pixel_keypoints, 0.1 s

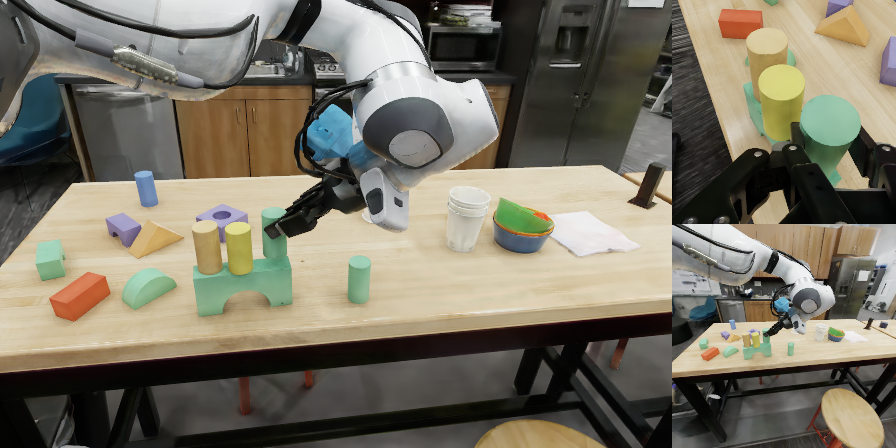R -88 0 674, -78 41 48, 27 -47 84, 37. Camera 487, 3 -87 -50

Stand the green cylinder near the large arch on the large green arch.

R505461508442516531447507485
